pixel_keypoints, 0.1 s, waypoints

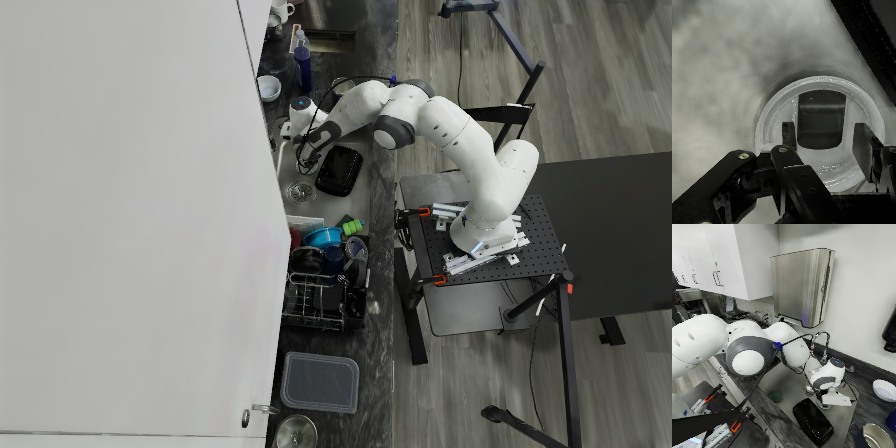R -115 -251 1753, 1 45 89, 55 75 -38, 42. Camera 1489, 0 -45 -89

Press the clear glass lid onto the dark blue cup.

R470383504469403503475416505
